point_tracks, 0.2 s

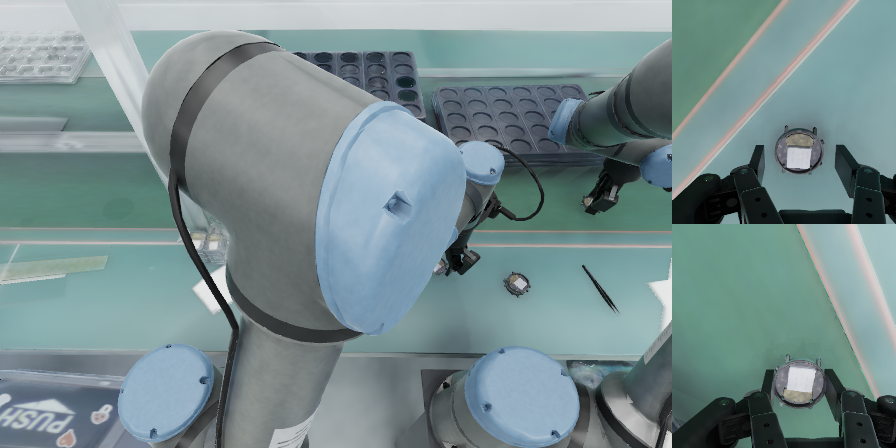R 586 -49 940, 1 55 83, -46 74 -49, 42. L 215 79 873, 1 56 83, 68 61 -41, 60. Camera 795, -1 -56 -83
0: (623.6, 167.4, 0.840)
1: (595.6, 192.9, 0.955)
2: (591.3, 212.5, 0.925)
10: (450.3, 230.3, 0.774)
11: (452.7, 273.5, 0.857)
12: (423.3, 249.2, 0.890)

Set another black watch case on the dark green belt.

0: (623.6, 167.4, 0.840)
1: (595.0, 195.4, 0.951)
2: (591.8, 209.7, 0.929)
10: (449.2, 232.9, 0.780)
11: (451.0, 276.1, 0.863)
12: (423.1, 250.8, 0.897)
